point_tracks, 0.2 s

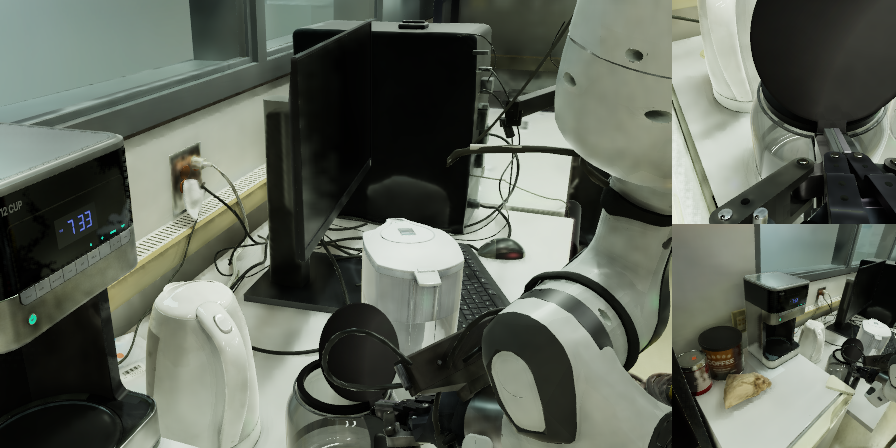R 59 219 778, -57 12 81, 78 -24 58, 0. Camera 522, 0 -93 -38
0: (460.0, 423.4, 0.680)
1: (380.1, 414.2, 0.772)
2: (392.6, 407.4, 0.784)

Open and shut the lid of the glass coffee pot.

0: (464.1, 418.7, 0.674)
1: (383.1, 410.2, 0.766)
2: (395.7, 403.4, 0.777)
